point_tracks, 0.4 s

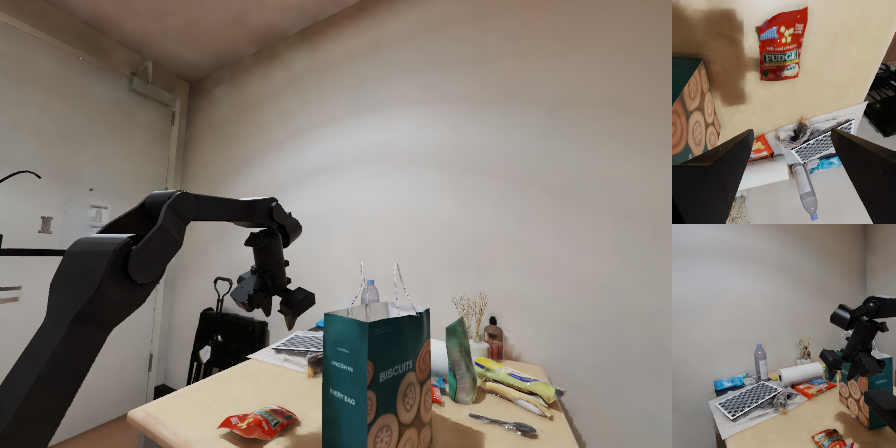R -124 205 585, 5 94 34, -78 -18 60, 70. Camera 387, 3 -99 10
0: (271.5, 269.5, 0.544)
1: (293.0, 326.5, 0.558)
2: (265.9, 310.5, 0.612)

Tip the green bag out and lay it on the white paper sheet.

0: (299.1, 250.3, 0.491)
1: (303.4, 316.3, 0.504)
2: (302.2, 291.2, 0.573)
